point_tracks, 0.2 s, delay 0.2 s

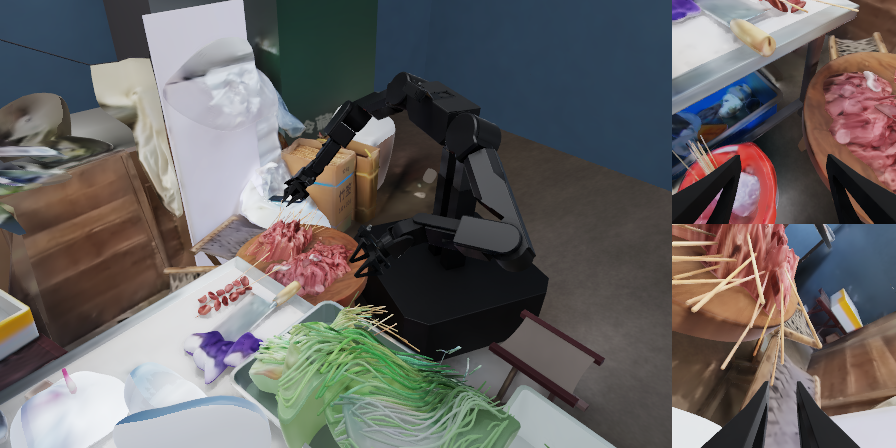R -201 -87 2018, -46 70 -55, -66 -68 -31, 21. L 58 126 1456, -80 56 20, -17 -55 82, 67. Camera 1116, 0 -83 -56
0: (301.2, 183.3, 2.084)
1: (289.9, 206.0, 2.024)
2: (283.0, 199.0, 2.012)
10: (389.8, 244.4, 1.432)
11: (352.9, 257.9, 1.492)
12: (359.0, 276.4, 1.420)

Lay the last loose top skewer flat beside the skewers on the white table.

0: (299.6, 185.5, 2.068)
1: (288.6, 208.5, 2.007)
2: (281.6, 201.5, 1.994)
10: (389.8, 244.5, 1.431)
11: (353.0, 257.9, 1.492)
12: (359.1, 276.6, 1.420)
